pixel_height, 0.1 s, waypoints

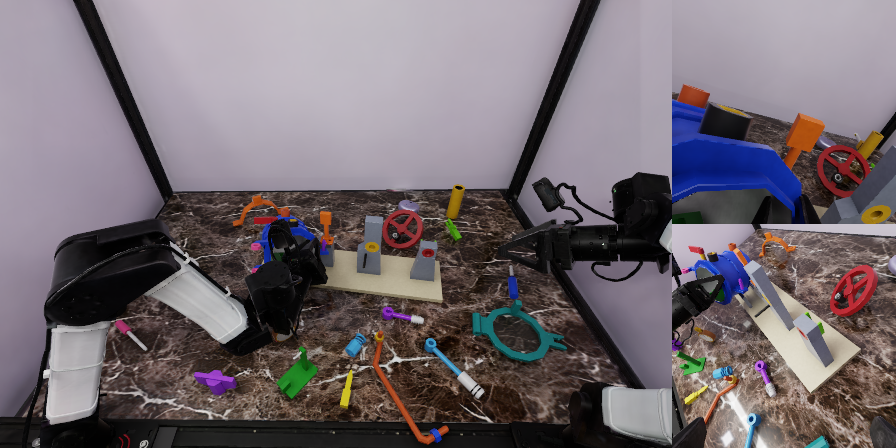R 312 420 430, -76 46 47, 64 38 67, 95. L -63 489 512, 25 -2 97, 88 -41 -23, 18. Camera 634, -1 65 76, 100 2 0

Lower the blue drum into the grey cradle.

R513245214500499500500 L308246137500494501482
